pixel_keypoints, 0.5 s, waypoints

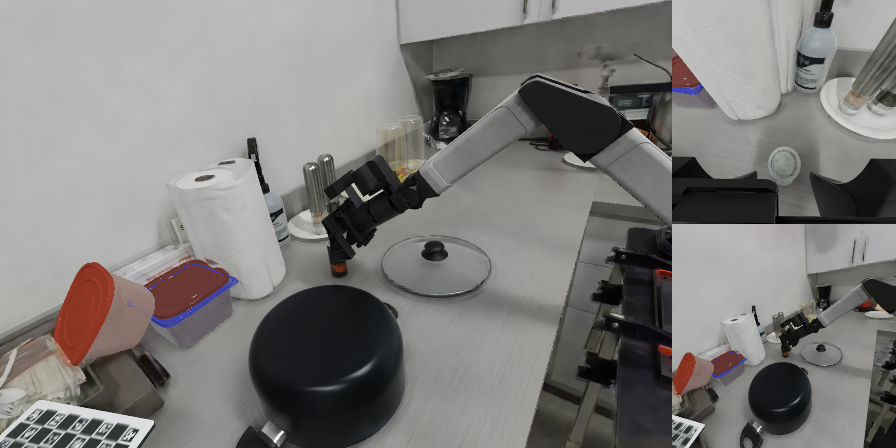R 16 63 759, -66 38 65, 48 -45 75, 73. Camera 466, -13 -89 -44

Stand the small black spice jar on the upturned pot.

R535520528489566524509533528
